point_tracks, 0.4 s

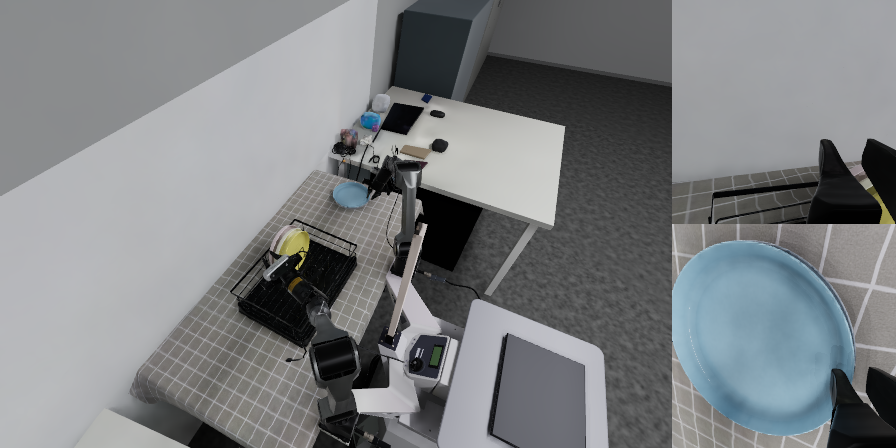R 166 -134 1574, -35 57 74, 91 40 12, 17. L -210 107 1010, -69 -51 52, 71 -62 34, 26. Camera 1101, 1 -68 -73
0: (381.3, 179.7, 1.485)
1: (366.7, 194.8, 1.572)
2: (373.5, 197.9, 1.576)
10: (292.5, 281.2, 0.948)
11: (274.2, 253.4, 1.018)
12: (262.8, 263.1, 1.002)

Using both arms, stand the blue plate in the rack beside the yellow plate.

0: (380.9, 180.2, 1.488)
1: (366.2, 195.0, 1.575)
2: (373.1, 198.2, 1.580)
